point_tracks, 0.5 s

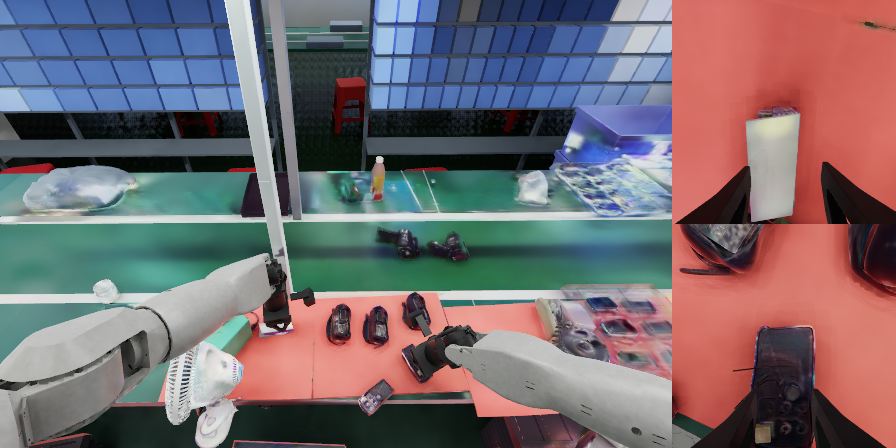R 214 341 846, -20 46 86, 88 -30 37, 34. L -155 275 931, 6 75 65, 20 63 -75, 43. Base. Camera 868, 0 -76 -66
0: (442.4, 351.7, 0.743)
1: (411.3, 362.6, 0.836)
2: (428.0, 353.1, 0.856)
10: (273.0, 295.9, 0.853)
11: (281.7, 331.9, 0.908)
12: (280.1, 312.7, 0.955)
base: (0.000, 0.000, 0.000)

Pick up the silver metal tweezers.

0: (491.2, 334.4, 0.766)
1: (459.4, 355.7, 0.848)
2: (472.2, 343.1, 0.874)
10: (277.6, 280.4, 0.804)
11: (286.7, 317.8, 0.863)
12: (285.0, 300.0, 0.905)
base: (0.000, 0.000, -0.001)
